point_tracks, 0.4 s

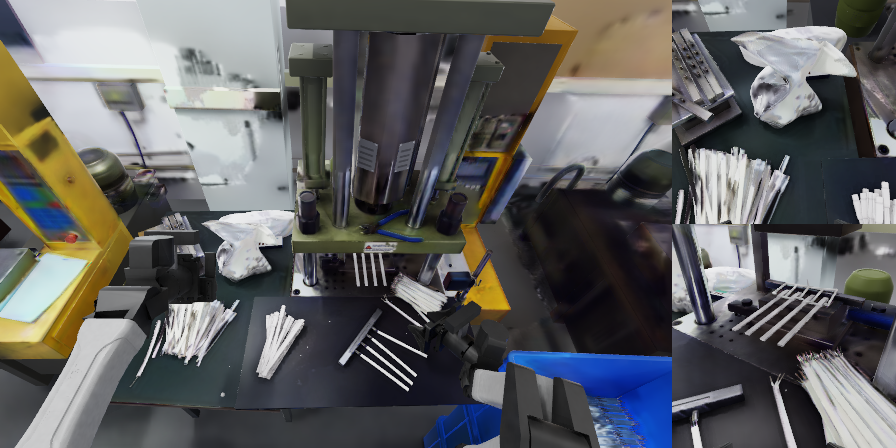R 228 263 847, -56 -44 71, 83 -36 43, 69. L -310 146 709, -3 -8 100, 100 1 3, 74. Camera 909, 3 -69 -72
0: (458.4, 355.2, 0.762)
1: (409.1, 330.8, 0.828)
2: (432.8, 314.4, 0.866)
10: (171.2, 307.0, 0.590)
11: (218.7, 289.1, 0.710)
12: (176.3, 288.8, 0.708)

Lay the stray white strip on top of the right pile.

0: (456.7, 359.3, 0.763)
1: (407.5, 335.0, 0.829)
2: (430.8, 319.1, 0.869)
10: (171.2, 307.0, 0.590)
11: (218.7, 289.1, 0.711)
12: (176.3, 288.9, 0.708)
